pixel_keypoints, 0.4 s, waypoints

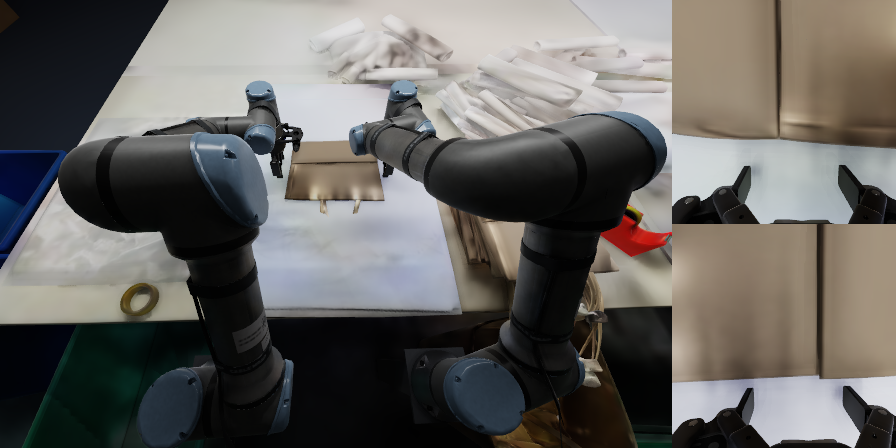R 182 -216 946, -1 47 88, -3 -88 47, 88. L -208 -211 933, -1 46 89, 3 89 -46, 87. Camera 751, 1 -47 -88

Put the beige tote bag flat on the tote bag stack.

R553383507549435506545403506 L440385509445438505448402511
